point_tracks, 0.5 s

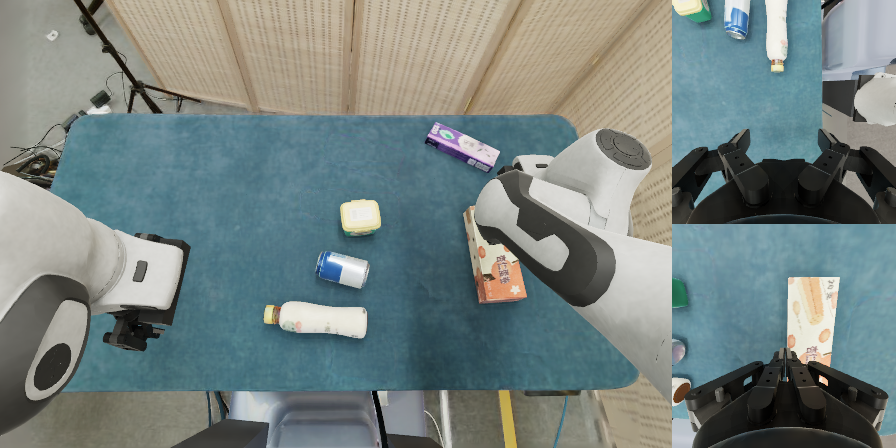R 327 28 744, -7 37 93, 100 -2 8, 1. L -252 109 531, -1 36 93, -9 93 -36, 85. Camera 839, 1 -36 -93
0: (527.9, 214.6, 0.633)
1: (490.1, 237.6, 0.743)
2: (500.1, 237.4, 0.745)
10: (119.3, 280.8, 0.419)
11: (154.7, 335.7, 0.512)
12: (173.2, 264.0, 0.550)

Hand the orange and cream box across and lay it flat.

0: (515.7, 226.6, 0.682)
1: (482.7, 246.1, 0.793)
2: (491.7, 245.8, 0.794)
